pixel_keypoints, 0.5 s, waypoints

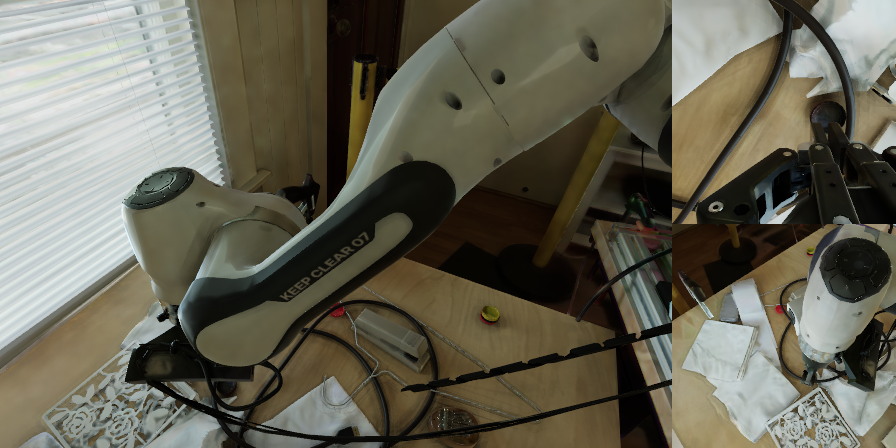R -166 224 594, 1 76 65, -100 2 -1, 9. Camera 600, 1 -77 -64

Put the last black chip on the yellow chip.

R376666532402731526380732526
